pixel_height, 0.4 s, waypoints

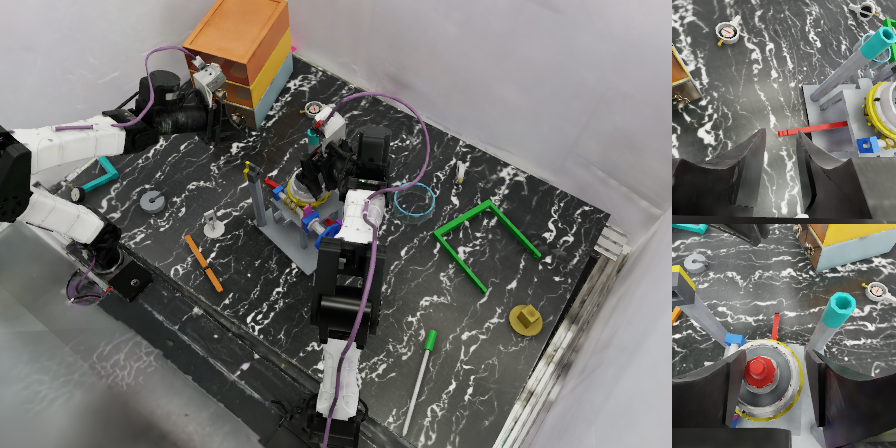R -45 923 712, -72 31 62, 66 1 75, 60. L -204 932 812, 81 39 44, 56 -28 -78, 30. Camera 1105, 1 85 53, 100 -1 0

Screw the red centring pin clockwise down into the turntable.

R306171187504475503501 L238130174500500500501
